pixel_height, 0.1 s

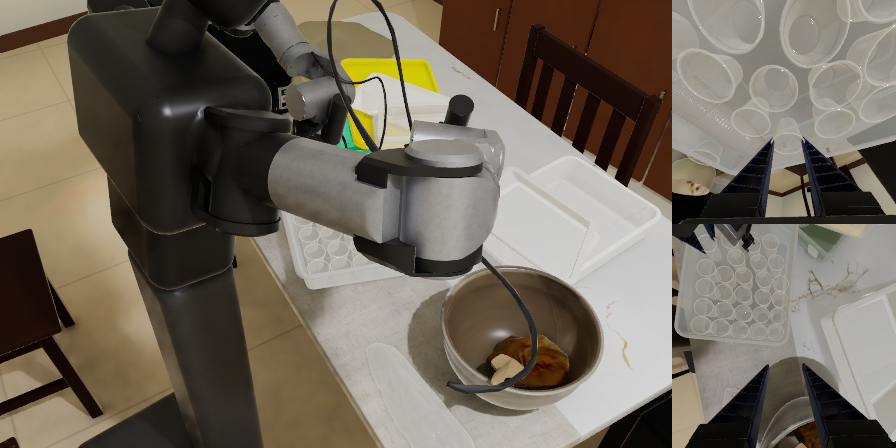R 163 812 821, -3 90 43, 94 -12 31, 49. L -90 934 1037, -17 98 5, -24 0 -97, 41. Camera 978, 0 70 72, 100 1 0

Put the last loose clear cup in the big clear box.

R430229167500500500499 L298201040499501499513
